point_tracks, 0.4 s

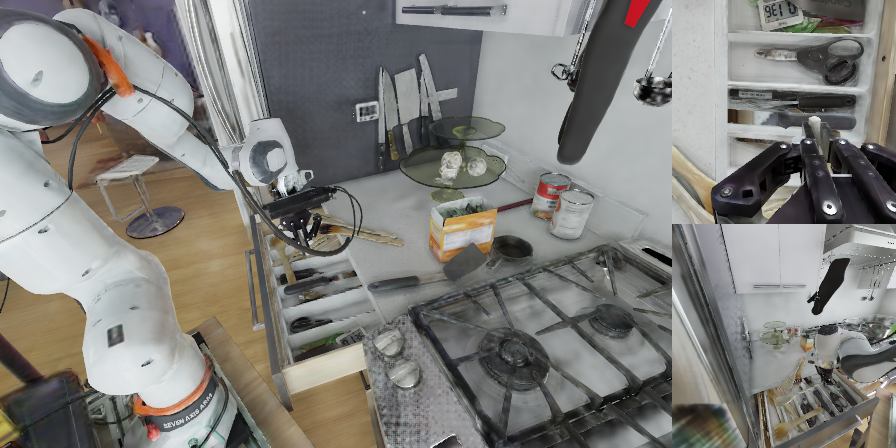R -80 68 883, 24 88 41, -93 32 -17, 11. Camera 590, -10 -82 -57
0: (293.2, 209.2, 0.834)
1: (311.5, 247.6, 0.886)
2: (300.7, 251.5, 0.881)

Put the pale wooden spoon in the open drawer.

0: (295.9, 243.2, 0.883)
1: (312.3, 278.3, 0.932)
2: (305.5, 280.7, 0.930)
